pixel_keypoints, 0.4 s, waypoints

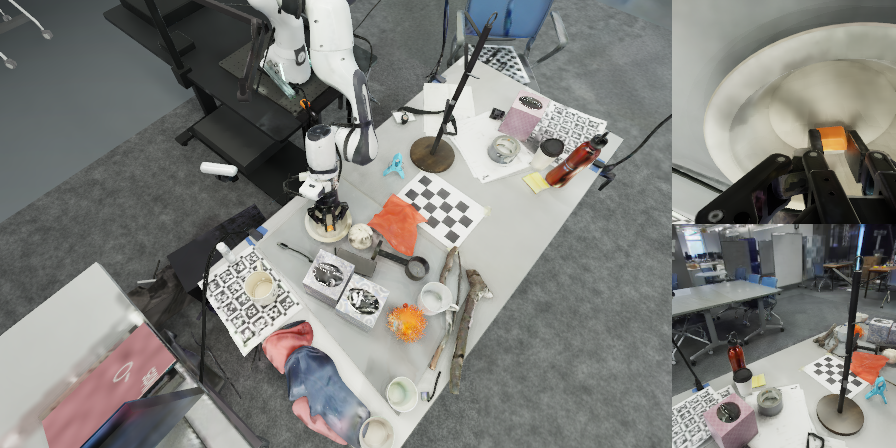R -21 11 1120, 7 77 64, 98 -17 9, 23. Camera 1028, 0 -45 -89

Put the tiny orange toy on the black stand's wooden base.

R492431419492480426498479424
